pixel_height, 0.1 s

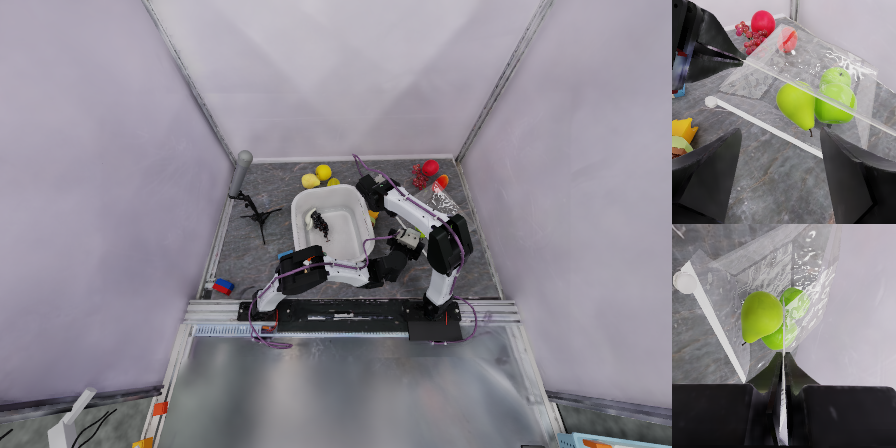R 238 782 508, 59 64 49, 62 -75 23, 2. L 236 792 397, 52 3 86, 86 -2 -52, 67. Camera 957, -3 87 49, 100 3 0

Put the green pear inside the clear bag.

R406210155495504504498 L409236159500502503499
